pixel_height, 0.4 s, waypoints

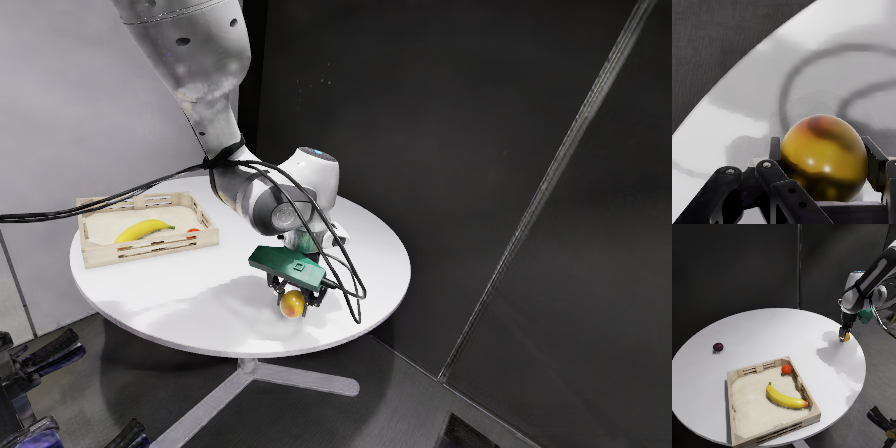R -2 466 504, 1 100 1, -94 1 35, 59. Camera 502, 9 44 89, 98 -20 0

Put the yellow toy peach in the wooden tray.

R270260128498485501460
